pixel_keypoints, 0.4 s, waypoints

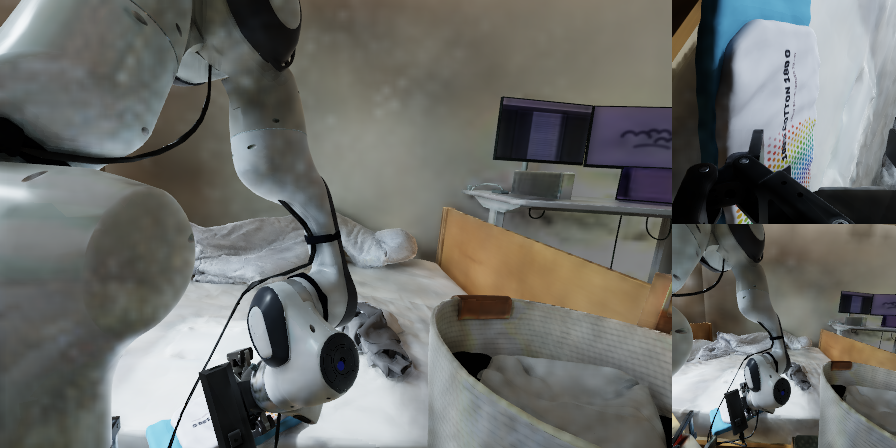R -201 336 636, -61 47 64, -36 -88 30, 88. Camera 562, 6 -98 -18

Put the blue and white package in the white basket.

R429756481412810493399723497
